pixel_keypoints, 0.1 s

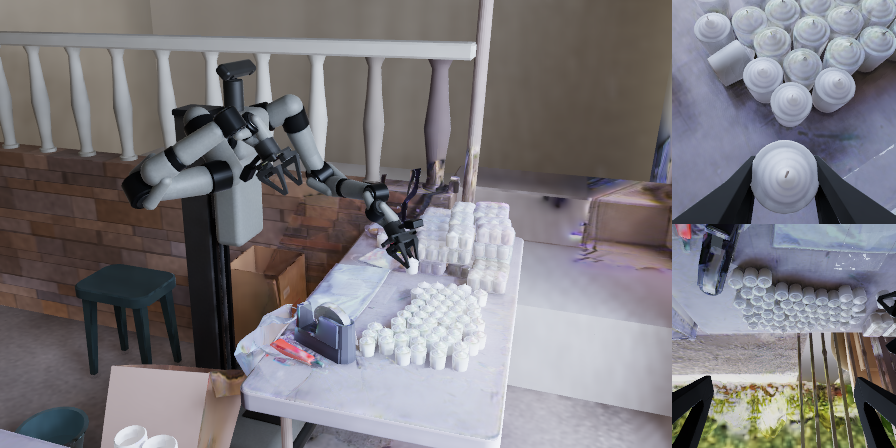R -116 -99 1605, 54 84 10, 34 -33 88, 89. L 225 117 1856, 42 87 -26, -79 21 -58, 36. Camera 830, 0 -94 -34

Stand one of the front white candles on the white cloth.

L537502516548556518559552514
